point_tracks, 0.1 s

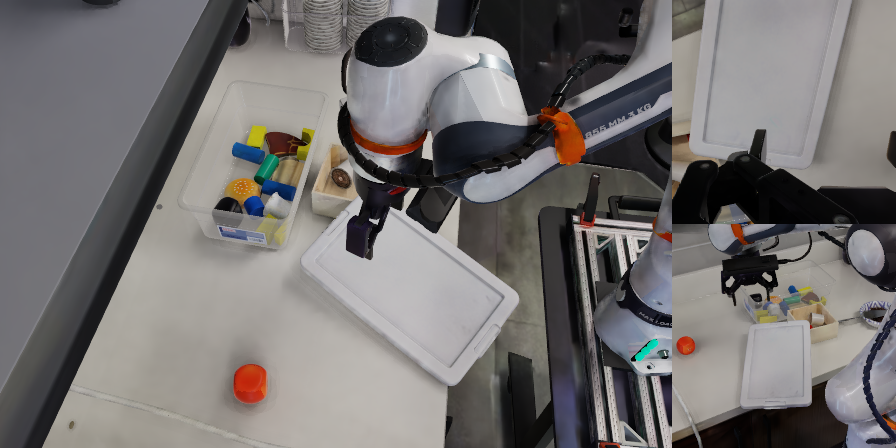R 64 10 904, 4 54 84, -49 74 -45, 87. Camera 972, 0 -59 -80
0: (382.9, 179.5, 0.804)
1: (398.5, 203.0, 0.929)
2: (363.1, 260.1, 0.880)

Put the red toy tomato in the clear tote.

0: (354.0, 199.5, 0.807)
1: (378.7, 225.9, 0.928)
2: (331.0, 276.7, 0.884)
